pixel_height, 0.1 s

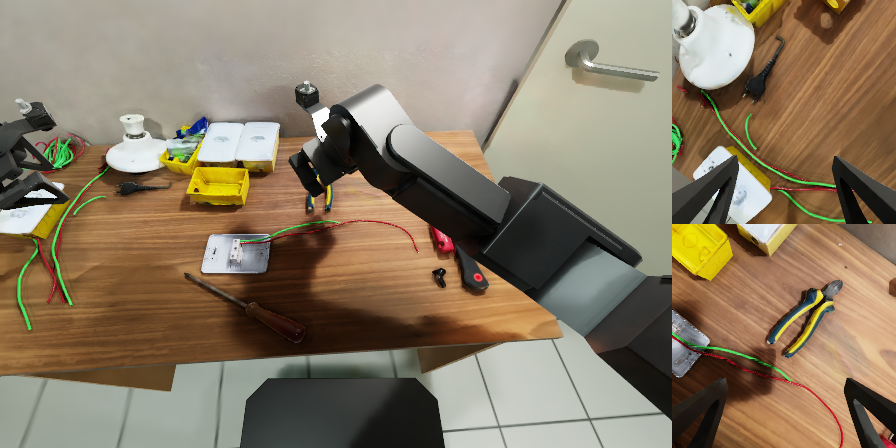R -13 383 345, -27 90 34, 78 -1 63, 89. L -463 378 315, 13 95 30, 61 16 -78, 72. Base. Camera 525, 0 85 53, 100 0 0

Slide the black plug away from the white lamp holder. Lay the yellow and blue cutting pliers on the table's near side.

R325168129494527500493 L073179130499521514484 B500500500
